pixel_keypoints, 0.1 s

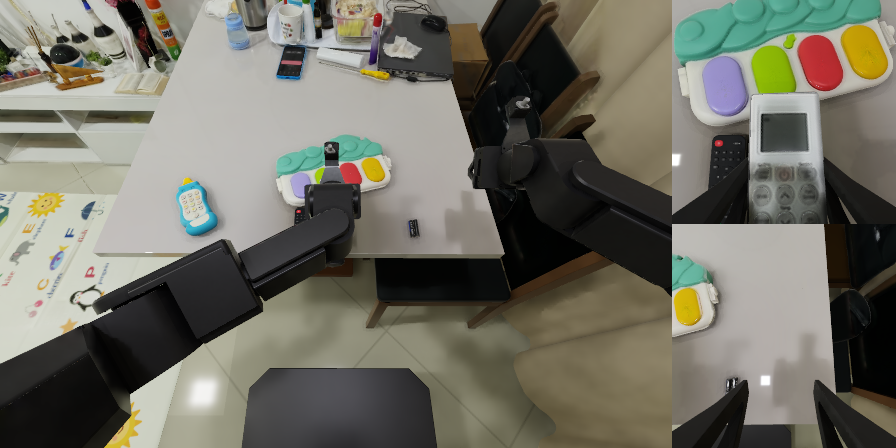R 279 -98 558, -1 -10 100, 100 1 1, 50. L -7 -47 631, -2 -8 100, 100 -2 1, 52. Base. Camera 611, 1 -50 -87

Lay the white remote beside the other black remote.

R690413499628422499668422500 L520480499523477498510477500 B500500500
